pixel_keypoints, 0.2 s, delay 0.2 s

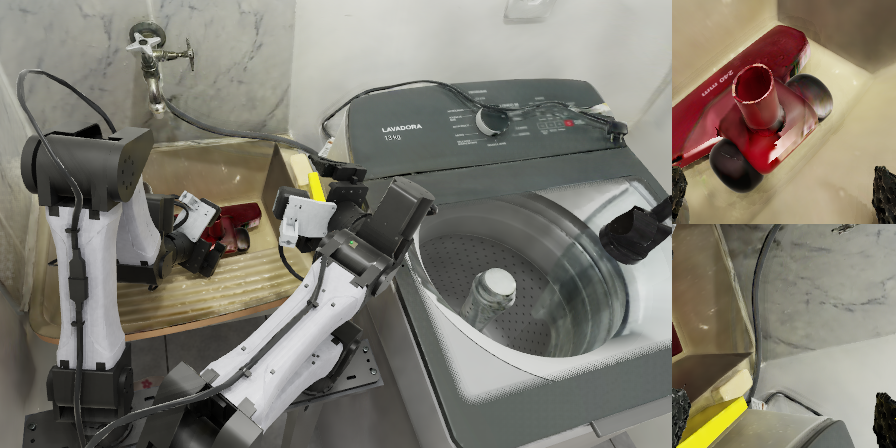R -44 -56 717, -57 -54 61, 33 -84 -43, 93. L -268 30 949, 21 -12 97, 87 48 -12, 93. Camera 1253, 14 -63 -77

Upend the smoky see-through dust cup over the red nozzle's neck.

R518510500459494501483393499 L334552434380526458317511422
